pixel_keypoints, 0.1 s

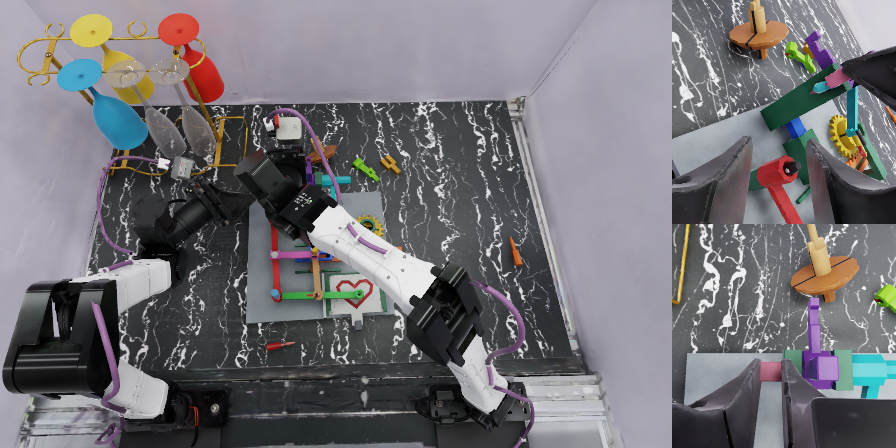R -95 -110 761, -4 -61 79, 100 -4 2, 15. L -197 -63 785, 64 -65 40, 63 15 -76, 40. Camera 839, 1 -37 -93

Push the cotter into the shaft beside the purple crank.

R453472503449423501463423502 L367511500417459497403455503
